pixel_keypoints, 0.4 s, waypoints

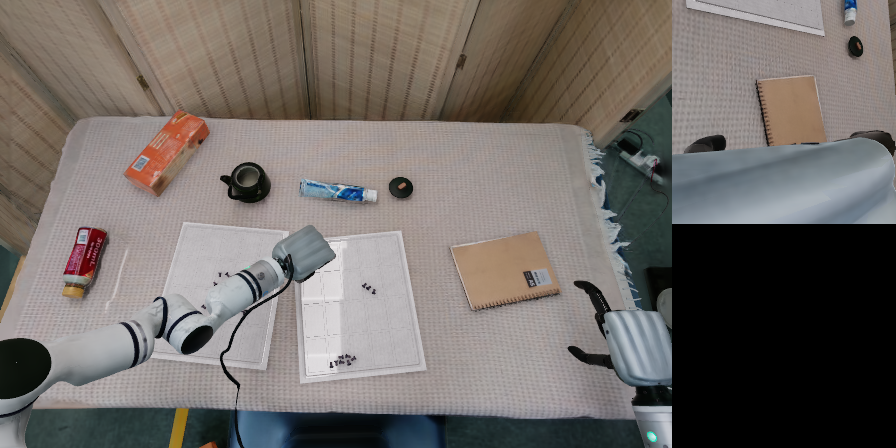R 413 161 666, -42 -11 90, 2 -99 -11, 103, tips -17 69 145, -20 159 147, -29 79 93, -42 84 75, -56 85 63. L -44 96 822, 19 54 82, 75 -62 23, 4, tips 4 100 108, 25 111 139, 24 81 82, 39 86 72, 57 83 68. Camera 875, -2 -42 -91

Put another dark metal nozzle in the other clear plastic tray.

Rm500500500 L502535532514571528509578530t500500500i500501500
